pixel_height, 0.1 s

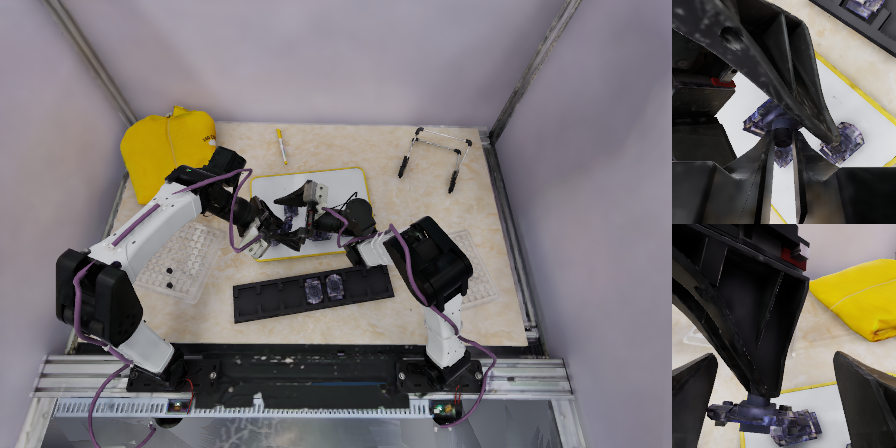R -126 756 408, -98 -16 8, 9 -6 99, 87. L -122 764 394, 72 68 -11, -60 55 -58, 13. Camera 931, 2 89 46, 100 -2 0

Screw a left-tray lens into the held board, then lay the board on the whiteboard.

R279223150492501494501 L274222168500496501487
